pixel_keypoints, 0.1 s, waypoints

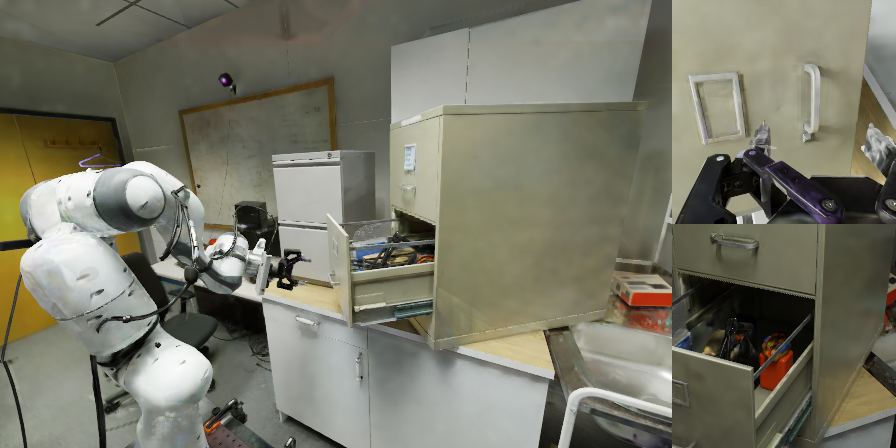R -96 174 955, 95 18 26, -24 95 21, 81. Camera 638, -5 -97 -23

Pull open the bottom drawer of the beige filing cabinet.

R440566494477555493470592491
